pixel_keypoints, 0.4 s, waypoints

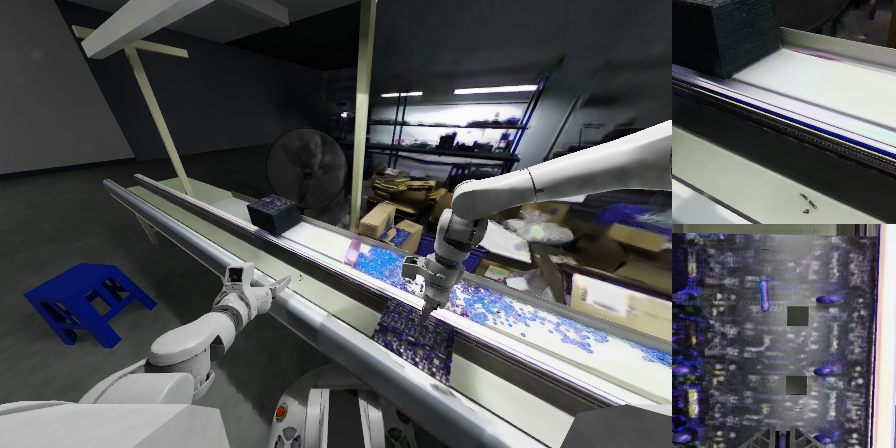R 273 294 589, 0 86 51, 54 -43 72, 3. L -214 173 598, 0 -6 100, 100 0 0, 119. Base. Camera 709, 0 -86 -51

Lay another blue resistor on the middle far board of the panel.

R595609498585650503586644492 L417605501455581501412581500 B500500500
